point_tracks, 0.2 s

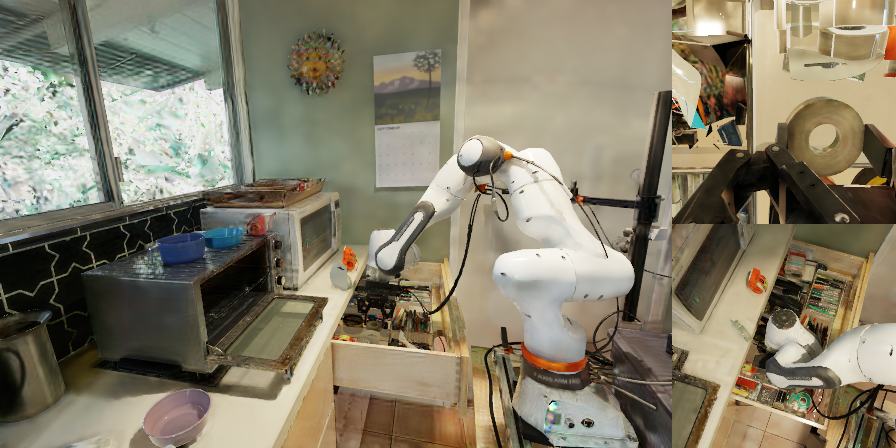R 137 359 1169, -7 99 12, -97 -10 23, 59. Camera 737, -4 -97 -22
0: (377.3, 291.8, 1.155)
1: (385.4, 326.0, 1.160)
2: (363.4, 322.3, 1.178)

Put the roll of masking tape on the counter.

0: (376.8, 291.7, 1.157)
1: (379.2, 324.8, 1.168)
2: (368.3, 322.9, 1.177)
